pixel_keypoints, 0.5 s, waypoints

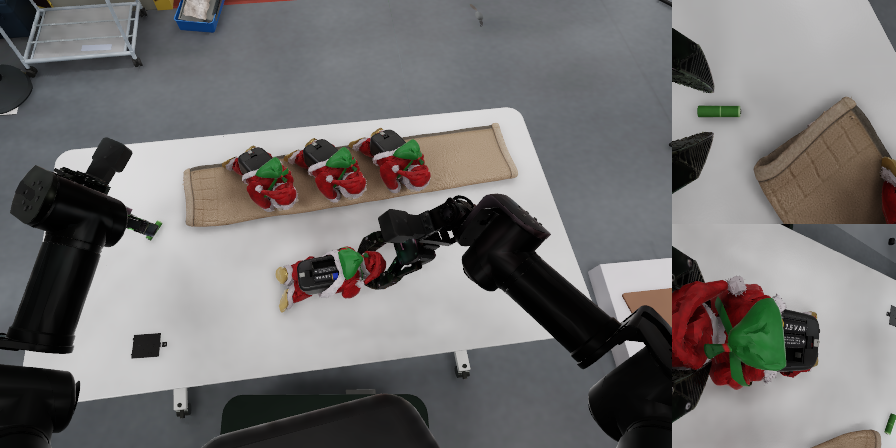R 55 95 903, -64 43 64, -21 -90 39, 48. L -418 2 941, 10 16 98, 91 38 -16, 39. Camera 922, 1 -41 -91

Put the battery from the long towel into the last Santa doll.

R569534500528576510525560491 L275487500321511500296494500
